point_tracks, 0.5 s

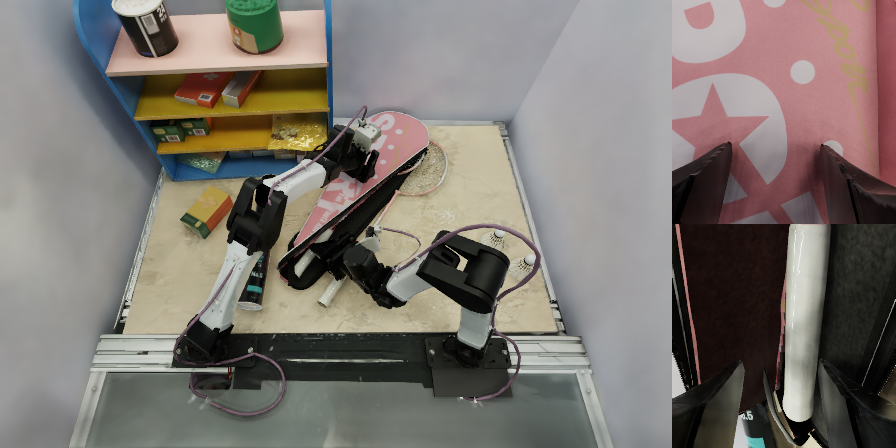R -44 76 991, -54 -44 72, 38 64 67, 51. L 88 -177 1130, 61 -24 75, 71 57 -40, 60. Camera 954, 0 -49 -87
0: (344.4, 276.7, 0.904)
1: (313.9, 244.4, 0.967)
2: (324.7, 260.0, 1.015)
10: (341.2, 171.3, 1.040)
11: (374.8, 172.9, 1.114)
12: (355.3, 159.5, 1.146)

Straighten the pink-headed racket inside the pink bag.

0: (343.5, 275.3, 0.899)
1: (312.5, 242.0, 0.957)
2: (322.8, 257.9, 1.007)
10: (339.6, 173.4, 1.041)
11: (372.6, 176.5, 1.118)
12: (353.0, 163.1, 1.150)
